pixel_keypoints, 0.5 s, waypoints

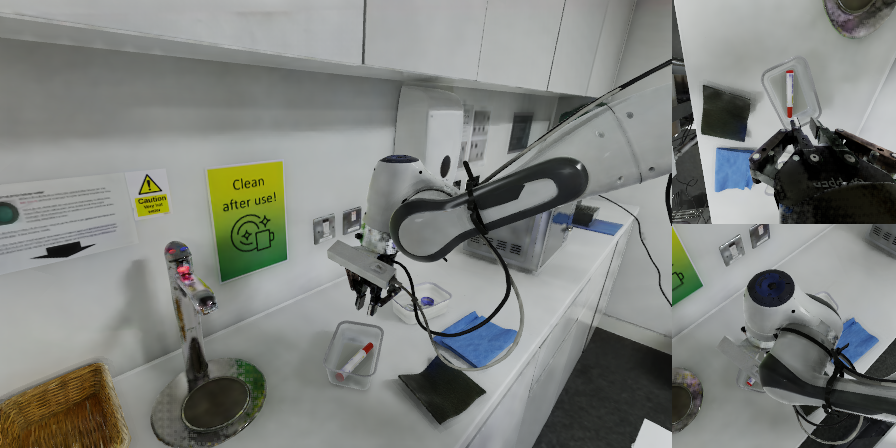R 66 187 724, -13 89 44, -77 -37 52, 25. Camera 555, 1 -94 -33

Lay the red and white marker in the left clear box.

R539552507539628499519612504
